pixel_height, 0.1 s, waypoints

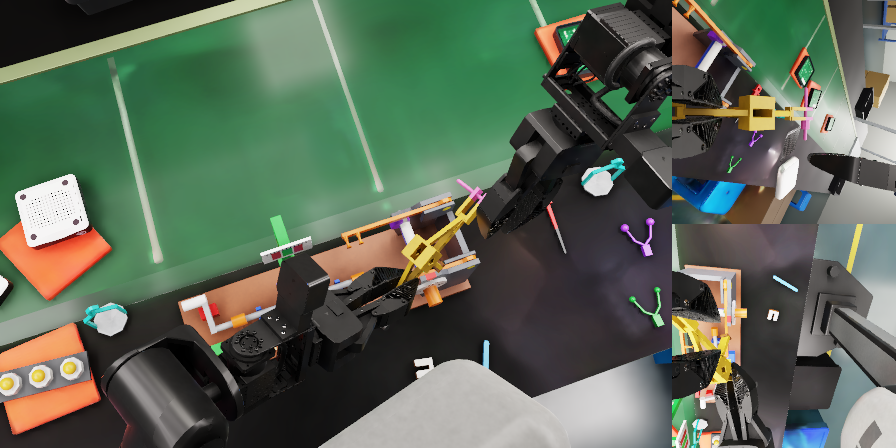R 188 790 236, -29 87 -40, -84 -43 -33, 27. L 92 879 192, 75 43 50, 64 -31 -71, 8. Camera 1142, 0 96 29, 100 0 0

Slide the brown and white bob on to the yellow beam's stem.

R494283307449554511501 L408281263500500499492
